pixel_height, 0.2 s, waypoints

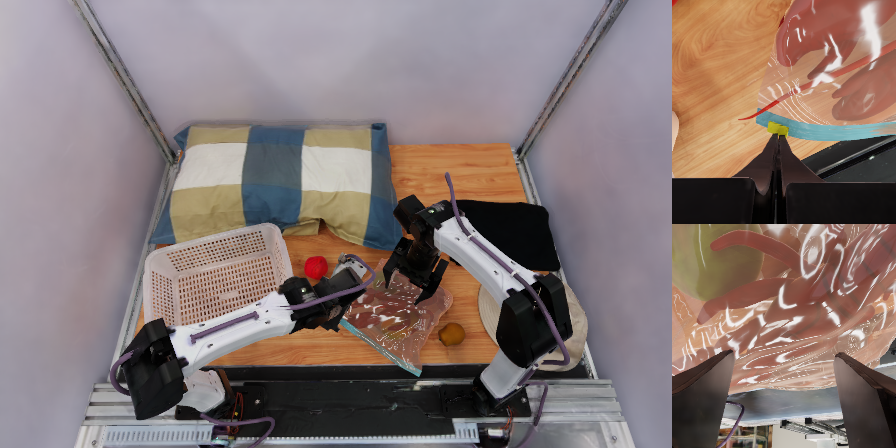R 155 867 320, -9 99 -11, 85 2 -53, 73. L -19 873 263, 21 90 38, 85 1 -52, 0. Camera 985, -1 87 50, 100 1 0

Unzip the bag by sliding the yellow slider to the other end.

R406295089499497494501 L330314111500500500500
